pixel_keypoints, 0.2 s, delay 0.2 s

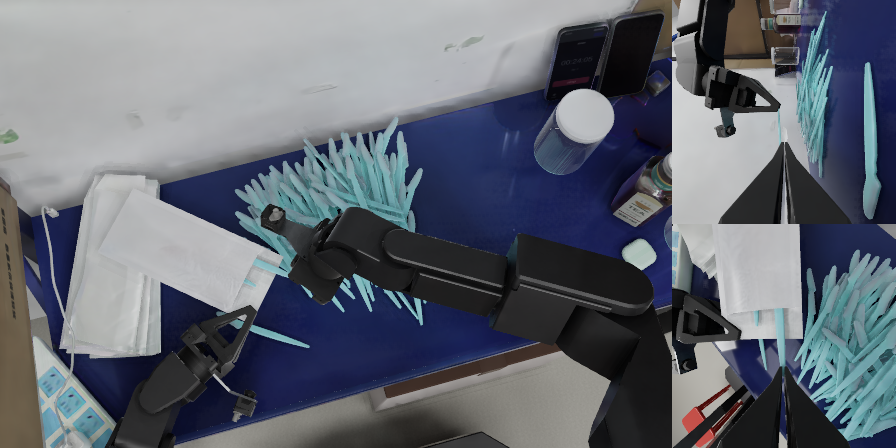R -48 76 1142, -42 33 85, 45 -73 51, 2. L -125 128 1146, 71 -67 21, -1 29 96, 1. Camera 1221, 0 -28 -96

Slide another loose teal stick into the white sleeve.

R492541498455586499461572497 L352725498416637495415634499
